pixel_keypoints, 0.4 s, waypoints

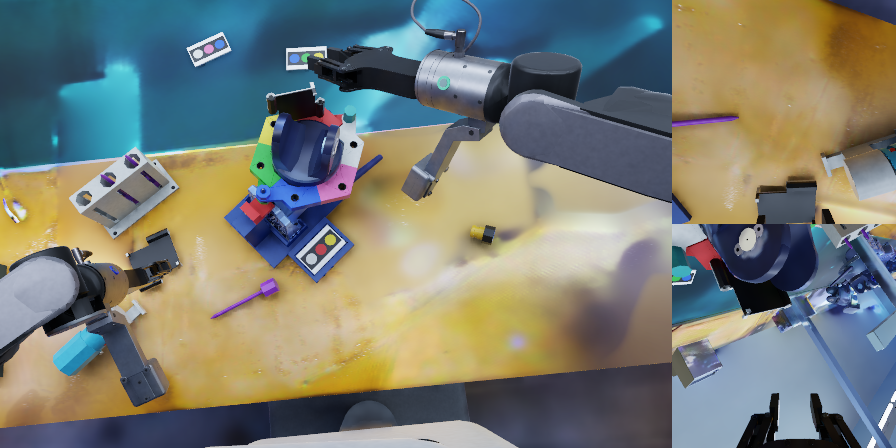R -10 -196 624, -77 -34 54, -64 45 -63, 29. L -293 86 801, -4 5 100, -91 42 -5, 55. Camera 854, -6 -25 -97

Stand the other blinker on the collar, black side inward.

R577284500504247498480262502 L277604506282610504330580506
